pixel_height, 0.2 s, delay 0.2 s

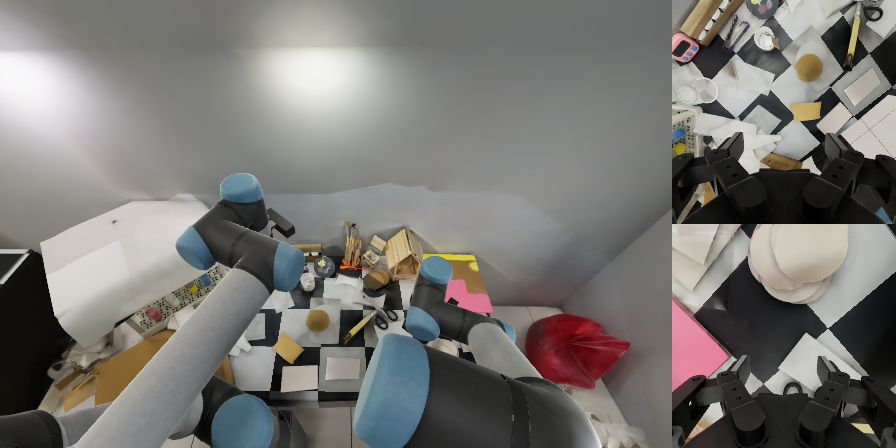R 240 900 412, 1 100 0, -70 1 -72, 71. L -190 661 433, 0 100 -3, 72 -3 -69, 85. Camera 962, -1 74 68, 100 1 0

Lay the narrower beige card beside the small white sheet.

R458327055499541500501
